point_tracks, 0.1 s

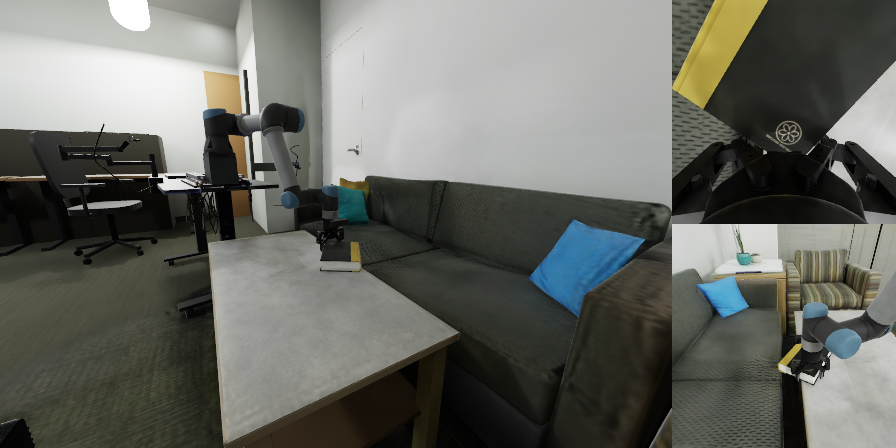R -26 120 1193, 0 97 24, -81 14 -56, 85. Camera 422, 0 -97 -24
0: (330.7, 224.9, 1.164)
1: (339.4, 246.8, 1.222)
2: (321.5, 251.0, 1.163)

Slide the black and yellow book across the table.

0: (330.0, 218.5, 1.166)
1: (339.0, 240.8, 1.224)
2: (320.8, 244.6, 1.166)
